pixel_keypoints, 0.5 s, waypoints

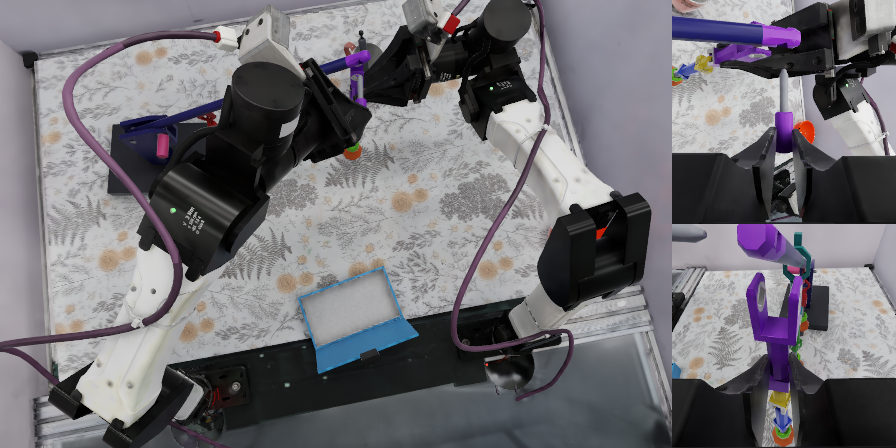R 34 -198 639, -98 20 -3, -20 -96 20, 15. L 24 -136 532, 48 -62 62, 70 -14 -70, 13. Camera 883, 0 -18 -98

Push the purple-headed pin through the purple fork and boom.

R608266458527297461524279455 L468412500526330509514338492
